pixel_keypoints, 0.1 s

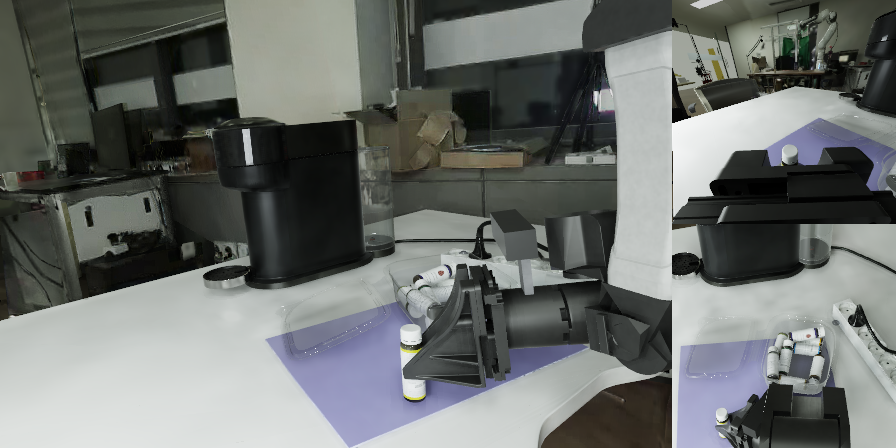R 82 148 467, -96 14 23, 20 -22 96, 20. Camera 294, -9 -97 -22

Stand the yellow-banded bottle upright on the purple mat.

R701700500578739472579689525
